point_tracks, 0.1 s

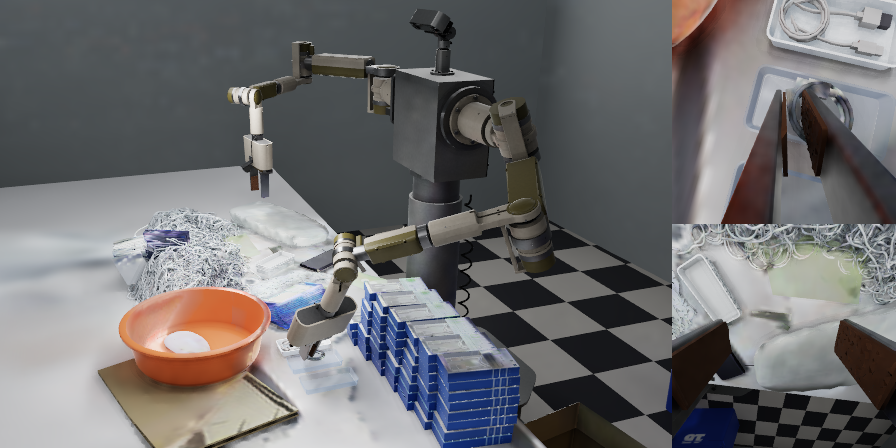R -246 -110 2251, 1 94 34, -47 -30 83, 78. L -68 299 1628, -29 67 68, 82 -19 54, 11. Camera 883, 0 -94 -34
0: (258.2, 153.6, 2.211)
1: (265.7, 193.8, 2.211)
2: (254.1, 186.1, 2.292)
10: (321.2, 322.5, 1.546)
11: (312.3, 350.3, 1.636)
12: (301.3, 354.2, 1.619)

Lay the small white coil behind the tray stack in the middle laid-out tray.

0: (258.1, 153.7, 2.211)
1: (265.7, 193.9, 2.211)
2: (254.0, 186.2, 2.292)
10: (321.5, 324.6, 1.549)
11: (311.7, 352.5, 1.637)
12: (302.4, 355.8, 1.623)
